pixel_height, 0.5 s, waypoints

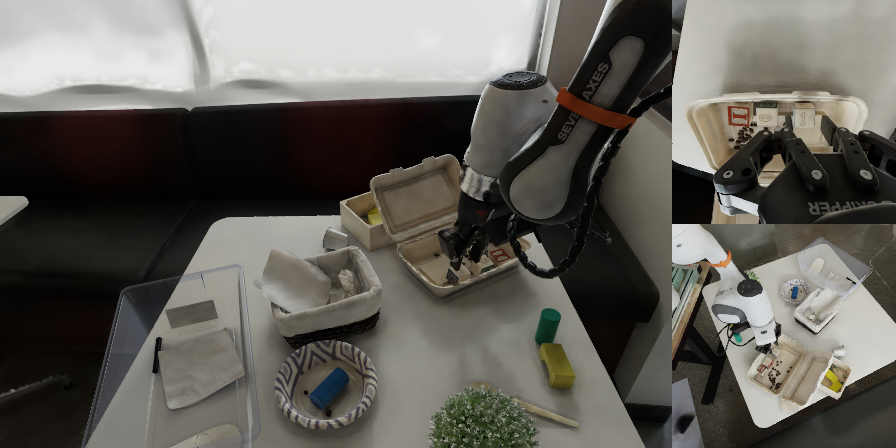R 199 515 625, -7 99 15, -90 0 -43, 42. Camera 581, -4 56 83, 100 8 0

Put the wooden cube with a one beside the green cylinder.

R459270033502497501501
